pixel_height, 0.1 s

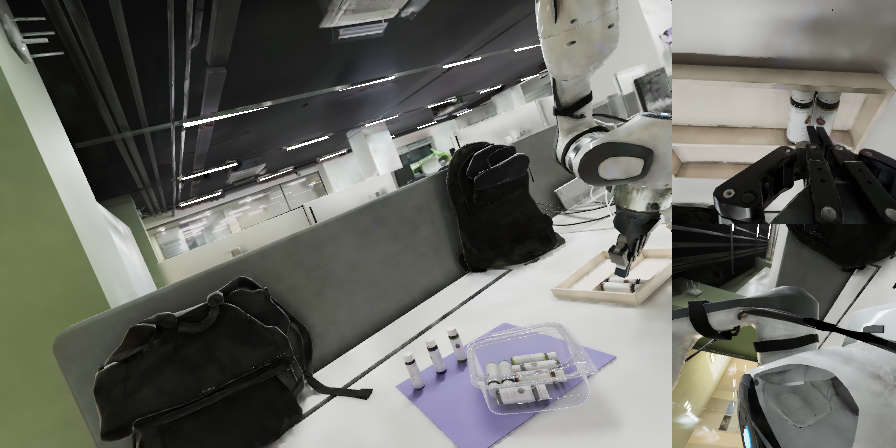R 549 379 748, -19 90 39, -91 -1 -42, 1. Camera 431, -2 5 100, 93 37 0

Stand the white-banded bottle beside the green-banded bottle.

R627278032499500499499
